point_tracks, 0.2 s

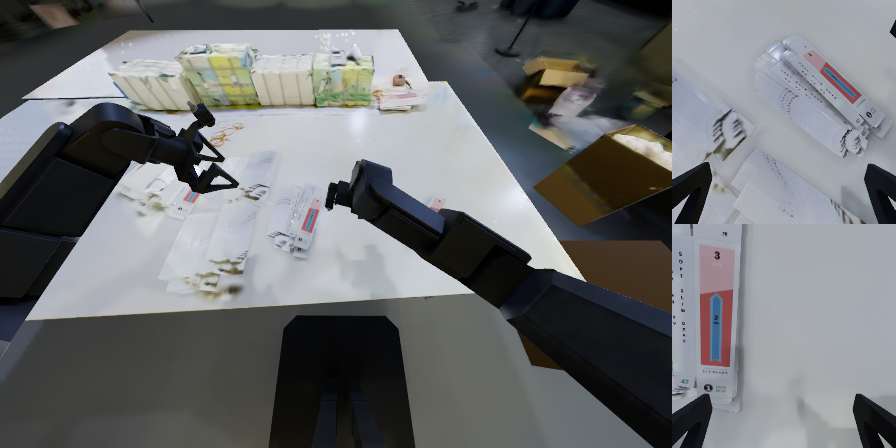R 25 -36 539, -29 35 89, 95 23 22, 90. L -261 -127 446, 48 13 87, 57 71 -41, 99. Base. Camera 555, 0 -50 -86
0: (362.1, 190.1, 0.432)
1: (326.5, 206.6, 0.527)
2: (362.4, 216.0, 0.551)
10: (160.6, 145.9, 0.341)
11: (234.4, 186.5, 0.421)
12: (218.1, 156.4, 0.470)
base: (0.000, 0.000, 0.000)

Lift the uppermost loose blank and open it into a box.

0: (350.3, 188.9, 0.433)
1: (316.2, 205.7, 0.526)
2: (352.3, 215.7, 0.551)
base: (0.000, 0.000, -0.001)
